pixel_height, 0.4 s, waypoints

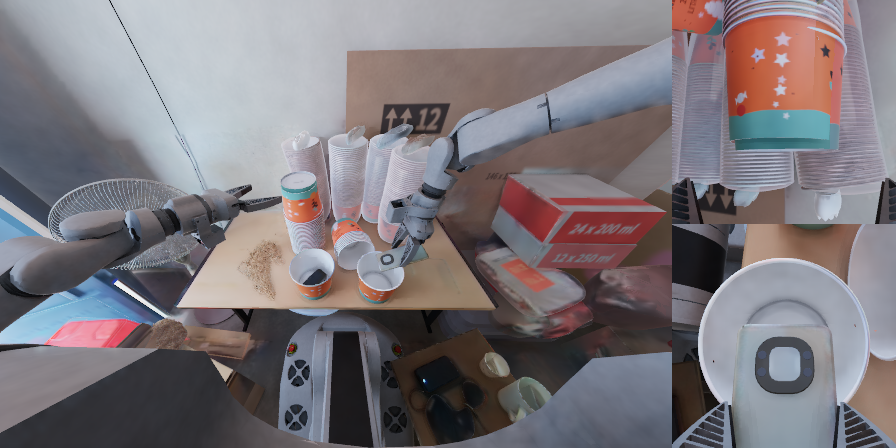R 205 501 402, -14 99 -3, -10 2 99, 69. L -230 316 497, 49 26 83, -86 -1 51, 119. Base. Camera 708, -1 67 74, 100 1 0

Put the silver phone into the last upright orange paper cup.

R397254208502496498490 L263194392500500500501 B500500500
